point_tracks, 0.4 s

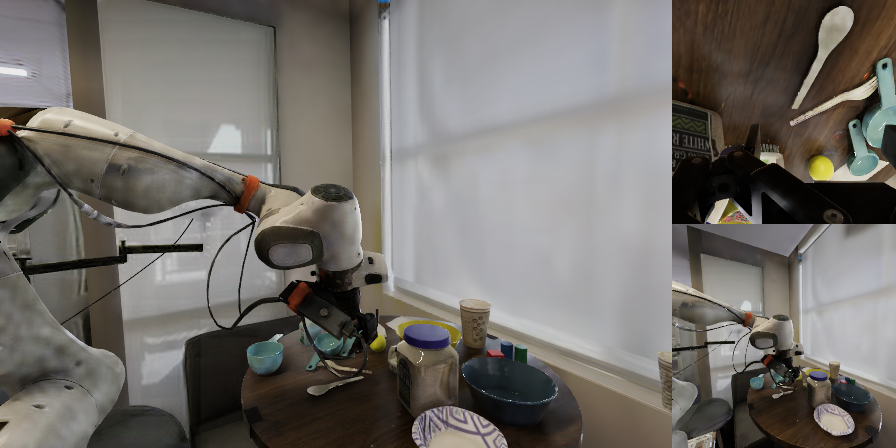R 20 243 693, 8 86 50, -74 -29 61, 88. Camera 427, -2 -100 -7
0: (341.7, 296.4, 0.632)
1: (365.7, 352.3, 0.660)
2: (327.2, 326.5, 0.726)

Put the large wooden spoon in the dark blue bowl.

0: (335.6, 305.4, 0.738)
1: (348.9, 367.1, 0.701)
2: (325.6, 347.3, 0.795)
